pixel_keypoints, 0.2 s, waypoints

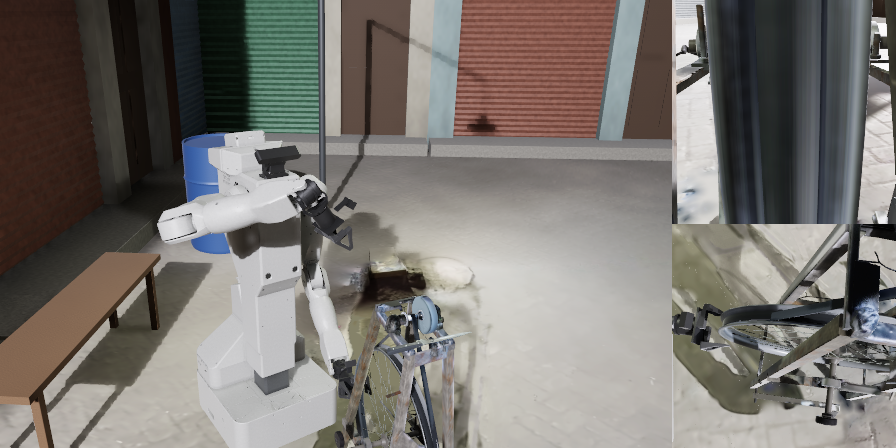R 18 56 1820, 49 69 54, 48 30 -82, 89. L 93 657 2283, 36 23 -91, -93 13 -34, 83. Base. Head 0 41. Camera 1840, 0 -94 -34

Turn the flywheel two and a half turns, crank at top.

R487487500496518502516537498 L512737499517761502531755496 B500500500
